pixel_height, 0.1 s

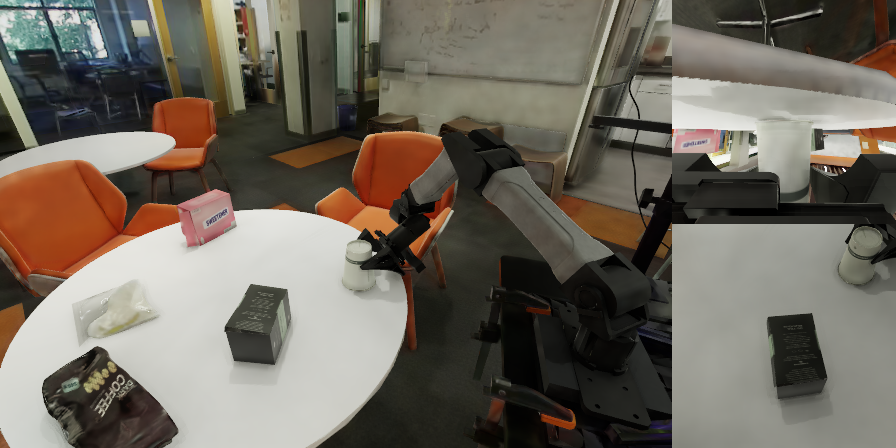R 42 497 721, -78 53 -33, 38 -1 -92, 74. Camera 573, -1 49 87, 100 3 0

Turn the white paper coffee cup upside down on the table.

R359246103503500501499
